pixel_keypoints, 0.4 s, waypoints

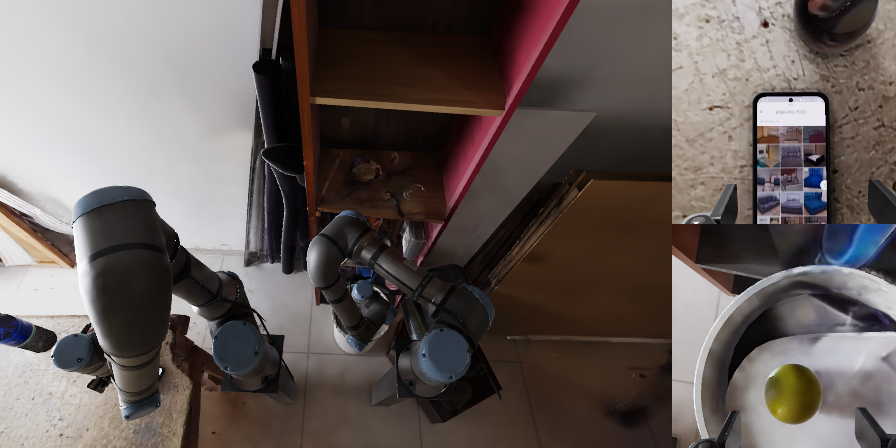R 91 373 1547, -4 40 91, 99 -11 9, 79. L -634 420 987, -20 46 86, 33 -80 51, 87. Camera 1165, 2 -53 -85

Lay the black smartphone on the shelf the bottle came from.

L285712577310691569287746569
